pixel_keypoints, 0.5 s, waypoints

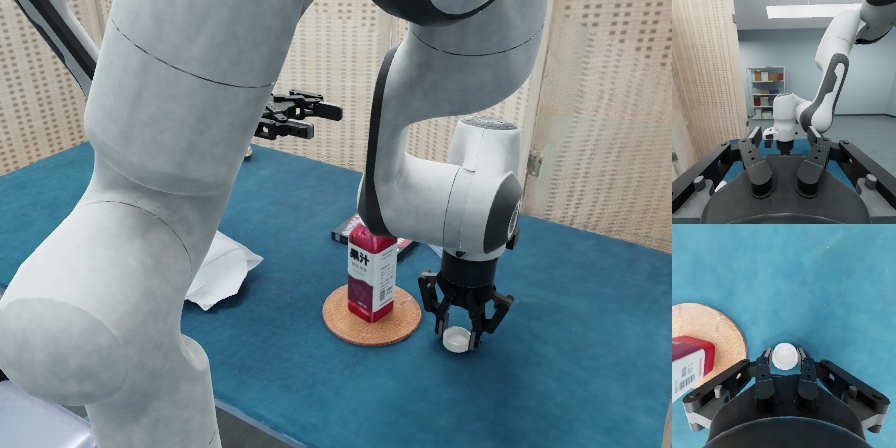R 181 160 907, -1 86 51, 87 26 -42, 38. L -21 -144 863, 86 26 -43, -50 44 -74, 70. Camera 622, 0 -86 -51

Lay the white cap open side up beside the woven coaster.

R630563501615658492627665510 L417325500469362502500332498
